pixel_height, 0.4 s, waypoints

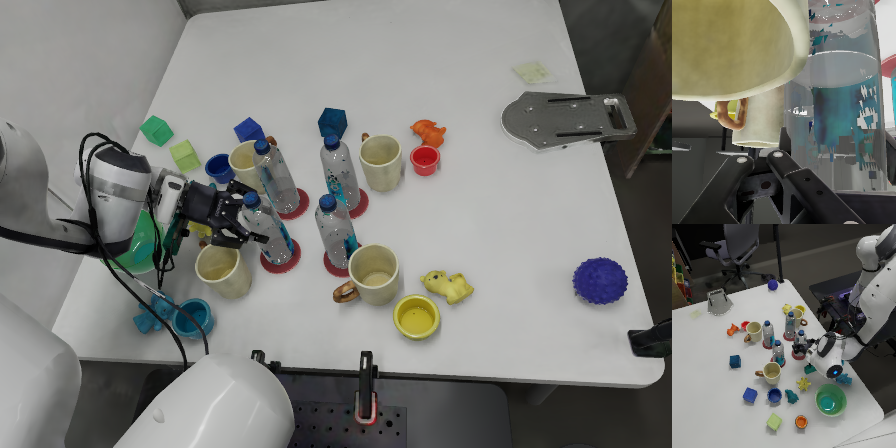R -260 730 491, 83 54 -11, 13 0 99, 63. Camera 856, -14 83 54, 99 17 0

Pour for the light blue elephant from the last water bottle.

R258222136500500500525
